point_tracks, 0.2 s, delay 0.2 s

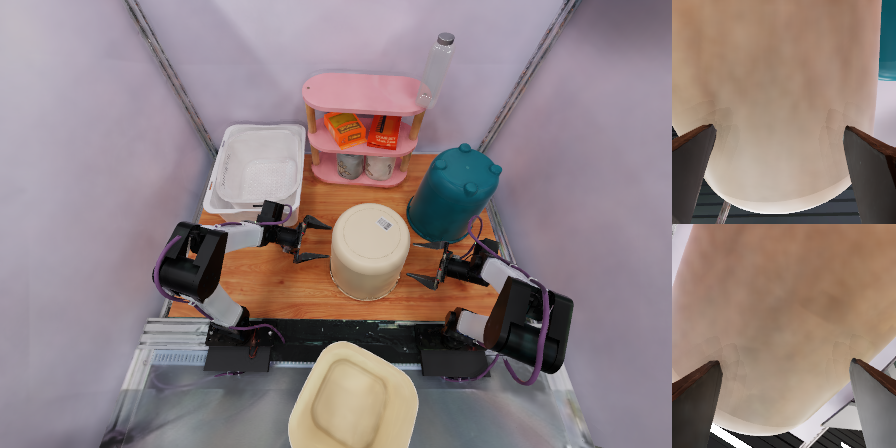R 232 105 774, -85 -18 49, -19 98 4, 85. L -34 56 810, 93 23 27, 14 -94 32, 85. Camera 859, -2 -51 -86
0: (459.2, 270.8, 0.715)
1: (418.6, 242.1, 0.772)
2: (411.4, 277.1, 0.777)
10: (286.5, 233.6, 0.777)
11: (327.6, 226.0, 0.827)
12: (322.5, 259.0, 0.793)

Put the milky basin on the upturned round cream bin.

0: (460.2, 269.6, 0.712)
1: (419.3, 240.6, 0.766)
2: (412.1, 275.8, 0.774)
10: (285.0, 235.6, 0.771)
11: (326.8, 227.6, 0.818)
12: (321.5, 261.1, 0.784)
